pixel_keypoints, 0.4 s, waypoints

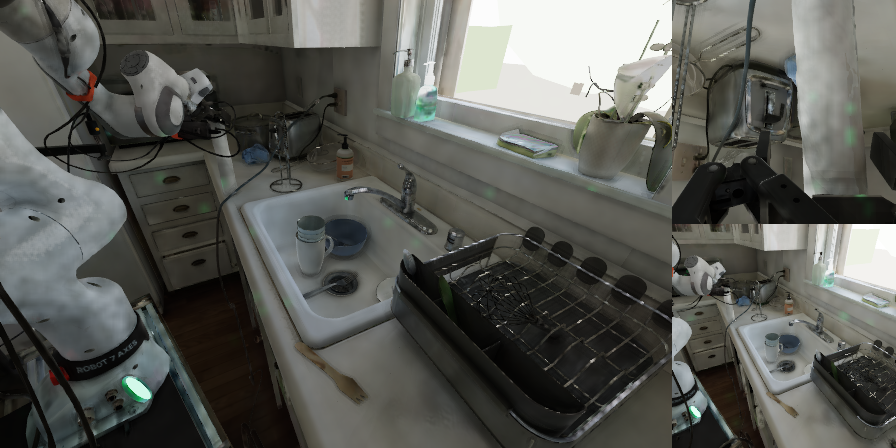R -393 -329 980, 14 7 99, -99 -8 15, 75. Camera 501, 0 -84 -54

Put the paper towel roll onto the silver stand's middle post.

R360324499390349502373348497
